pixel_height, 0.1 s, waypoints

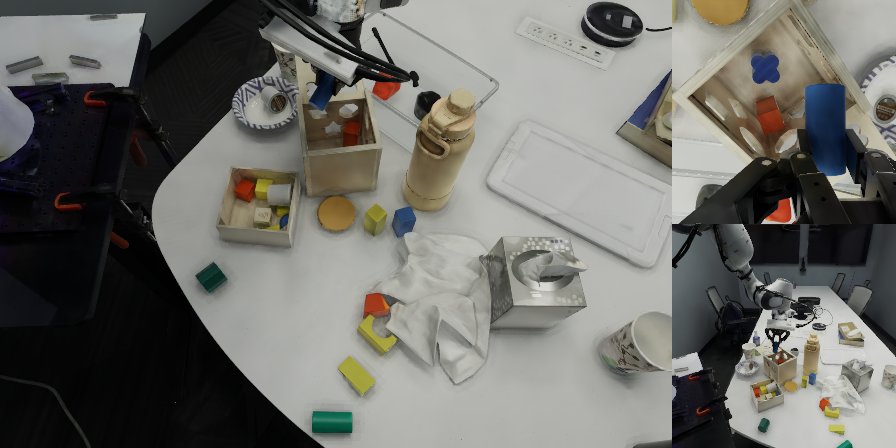R -12 531 536, -10 99 12, -86 -14 50, 28. Camera 745, 0 89 45, 100 0 0

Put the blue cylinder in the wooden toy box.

R335091184516502504472
